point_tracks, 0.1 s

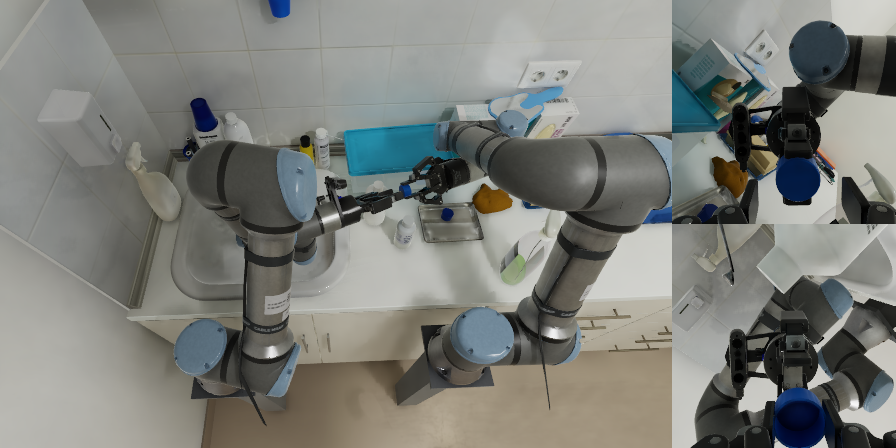R 190 -91 972, -93 33 -18, 28 93 26, 35. L 157 -79 965, 93 -32 19, 26 19 -95, 60. Camera 1015, -1 -52 -85
0: (446.2, 176.4, 0.994)
1: (404.6, 180.1, 0.965)
2: (409.3, 199.8, 0.979)
10: (353.6, 208.5, 0.943)
11: (401.6, 196.0, 0.927)
12: (389.0, 192.6, 1.003)

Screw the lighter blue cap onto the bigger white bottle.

0: (446.2, 176.4, 0.993)
1: (406.1, 186.5, 0.969)
2: (407.8, 193.6, 0.975)
10: (356.8, 207.4, 0.944)
11: (404.8, 194.9, 0.929)
12: (392.0, 191.5, 1.005)
